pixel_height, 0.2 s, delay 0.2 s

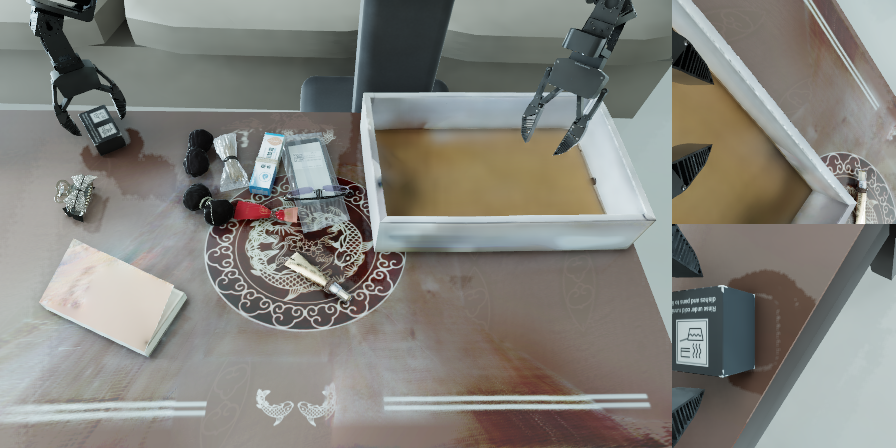R -482 846 773, 18 94 -28, 83 0 55, 85. L 381 671 599, -30 81 -50, -76 11 64, 50. Camera 864, 3 84 54, 100 -3 0

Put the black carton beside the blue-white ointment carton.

R103130018500500500460 L543145192500500500501
